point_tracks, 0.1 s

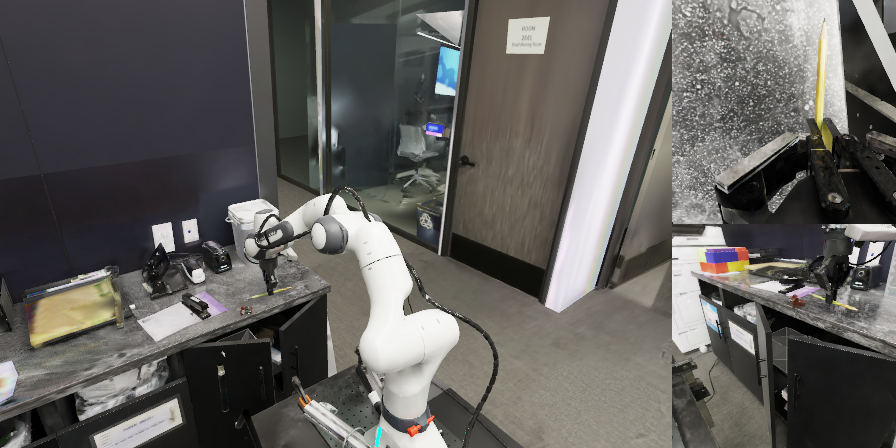R -261 266 1585, 0 91 42, 43 38 -82, 7. Camera 923, 0 -92 -40
0: (268.3, 264.8, 1.534)
1: (269.4, 289.2, 1.596)
2: (271.4, 292.7, 1.574)

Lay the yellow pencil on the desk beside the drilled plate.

0: (269.1, 261.0, 1.517)
1: (270.2, 286.5, 1.574)
2: (271.7, 289.1, 1.557)
